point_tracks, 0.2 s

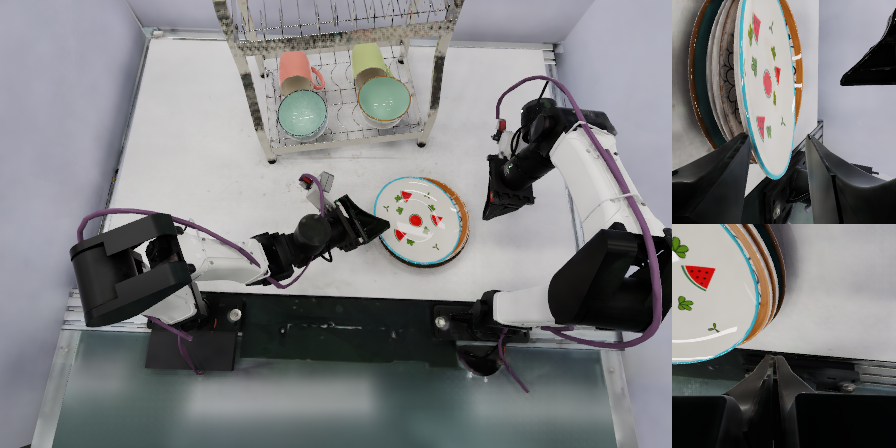R 311 -25 744, -14 33 93, 98 16 10, 0. L 86 2 751, 76 -44 47, 41 -23 -88, 43. Camera 827, 0 -30 -95
0: (525.0, 187.3, 0.632)
1: (483.4, 211.1, 0.743)
2: (492.6, 212.7, 0.745)
10: (333.0, 253.0, 0.694)
11: (385.6, 221.3, 0.724)
12: (369.9, 228.3, 0.779)

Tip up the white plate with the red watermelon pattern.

0: (513.3, 187.4, 0.656)
1: (475.1, 209.1, 0.769)
2: (484.1, 210.3, 0.771)
10: (324.8, 255.4, 0.688)
11: (375.7, 225.3, 0.735)
12: (354.5, 234.5, 0.791)
